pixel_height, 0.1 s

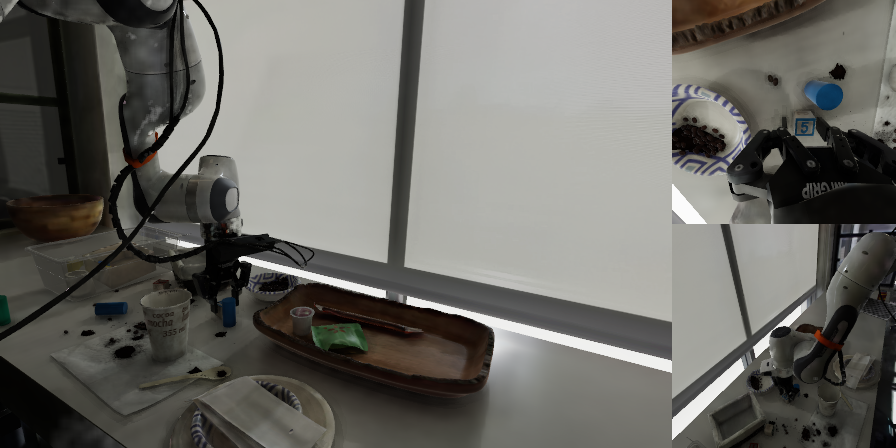R -250 395 811, 1 100 1, -69 1 -72, 51. Camera 419, 1 23 97, 100 -3 0

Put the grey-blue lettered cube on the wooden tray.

R225307019500500500459
